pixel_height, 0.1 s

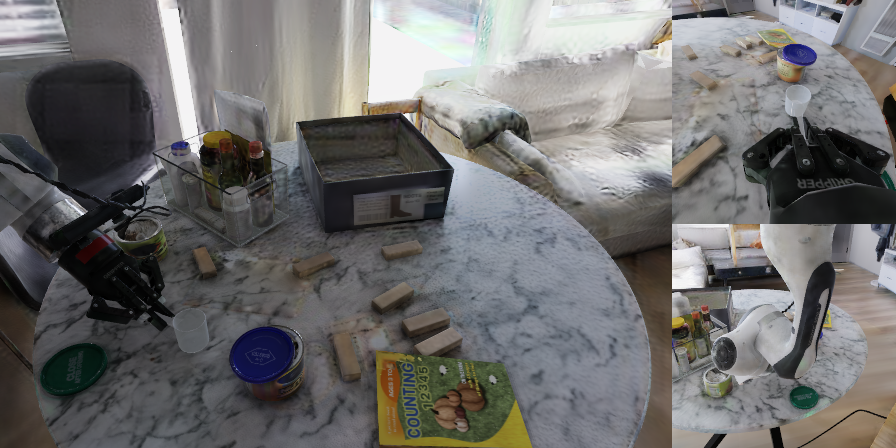R -254 526 488, 73 60 -31, -38 -2 -93, 14. Camera 566, 1 58 81, 100 -1 0

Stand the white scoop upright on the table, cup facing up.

R166316037501498497486
